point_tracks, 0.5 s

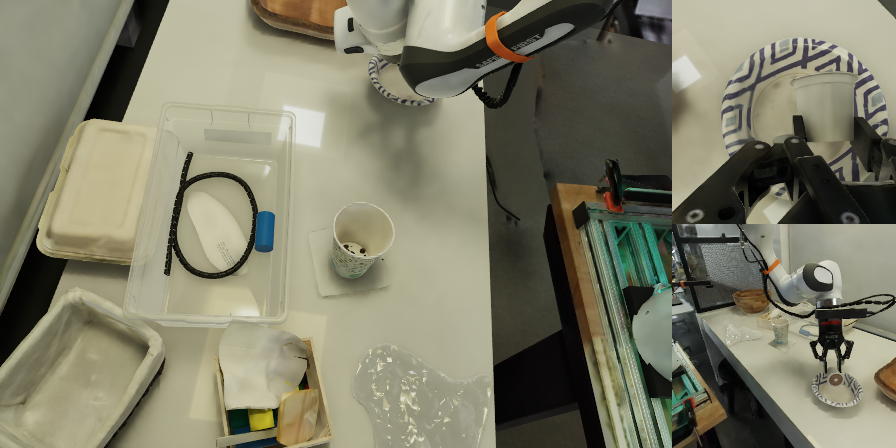R 132 -285 937, 27 6 96, 70 67 -24, 39. Camera 751, 15 -46 -88
0: (399.0, 40.1, 0.822)
1: (396.9, 57.3, 0.944)
2: (420.9, 76.7, 0.930)

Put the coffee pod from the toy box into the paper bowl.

0: (393.4, 49.9, 0.856)
1: (392.6, 66.7, 0.978)
2: (411.6, 82.5, 0.967)
